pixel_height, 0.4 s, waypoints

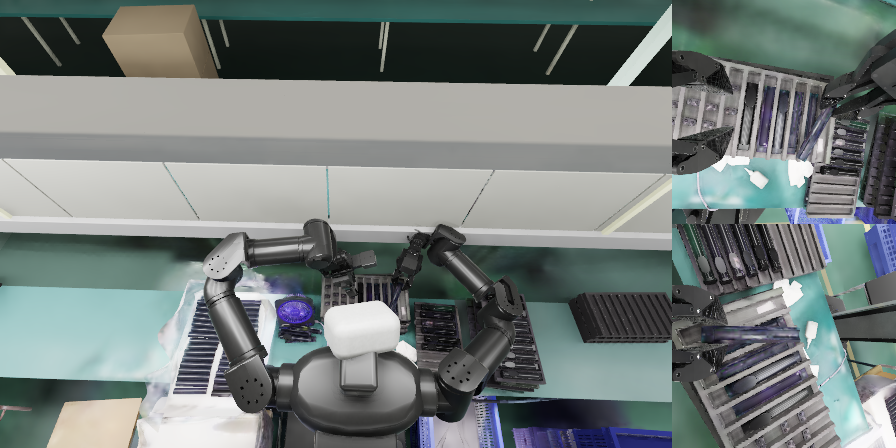R 241 1182 471, -17 92 -36, -91 -1 41, 21. L 65 1120 448, 35 94 3, 11 0 -99, 38. Camera 1417, 0 84 54, 100 0 0

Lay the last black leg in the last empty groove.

R402286234503476498488 L350287297500500501501
